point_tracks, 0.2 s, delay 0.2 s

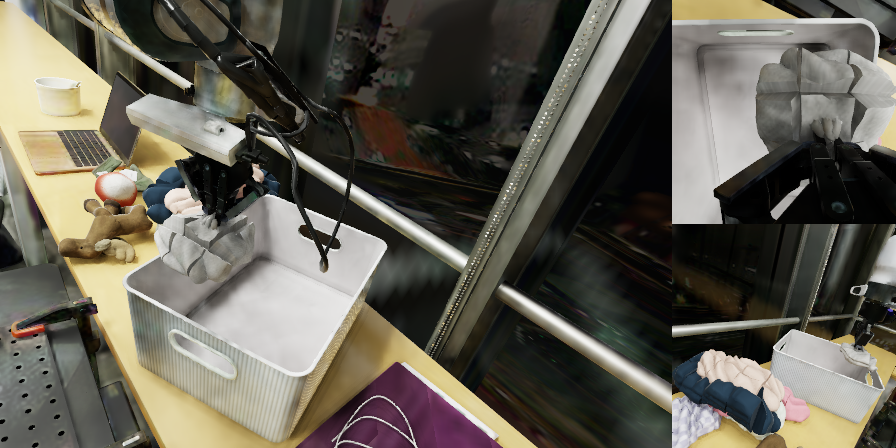R -172 1 557, -23 85 48, -89 -38 24, 10. Camera 540, 22 -85 -48
0: (225.6, 146.7, 0.500)
1: (226.1, 228.8, 0.554)
2: (209.0, 220.7, 0.561)

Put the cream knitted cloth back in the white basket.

0: (238.1, 190.0, 0.528)
1: (236.1, 262.8, 0.583)
2: (225.1, 257.7, 0.588)
